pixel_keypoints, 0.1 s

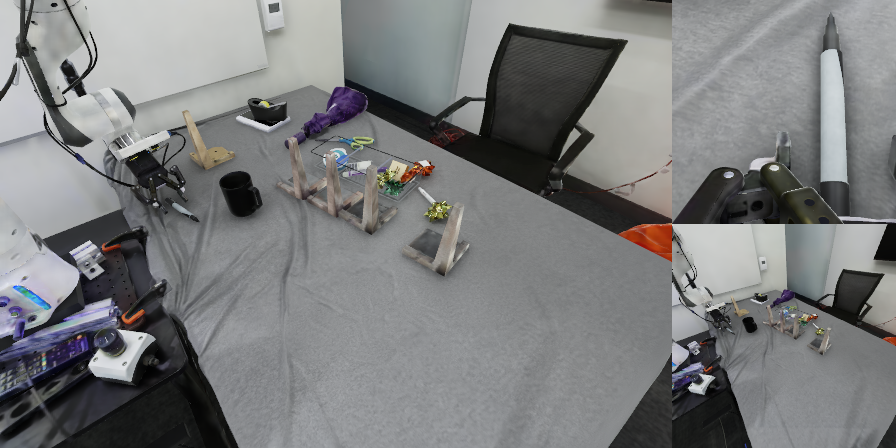R -460 -55 978, 57 81 15, -63 55 -56, 62. Camera 611, -6 -73 -68

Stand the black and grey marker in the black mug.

R313420502355460504326484500
